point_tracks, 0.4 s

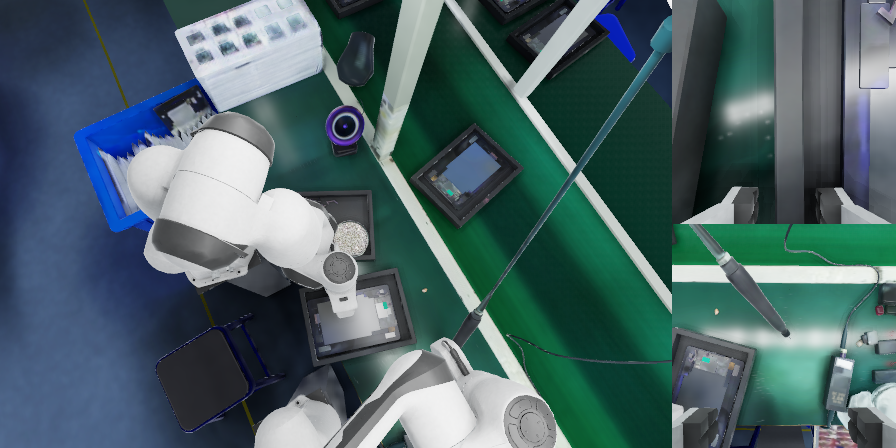R 242 321 704, 2 27 96, 47 85 -25, 78. L 6 169 1038, 0 27 96, 21 94 -26, 34. Camera 1072, 0 -27 -96
0: (481.3, 399.6, 0.589)
1: (445.2, 364.0, 0.716)
2: (473.0, 411.8, 0.692)
10: (338.6, 277.2, 0.922)
11: (340.2, 291.6, 1.031)
12: (336.3, 273.3, 1.045)

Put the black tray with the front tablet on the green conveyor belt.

0: (481.3, 399.6, 0.589)
1: (445.1, 364.0, 0.716)
2: (472.9, 411.8, 0.692)
10: (338.5, 277.6, 0.921)
11: (339.0, 286.1, 1.034)
12: (337.4, 279.3, 1.039)
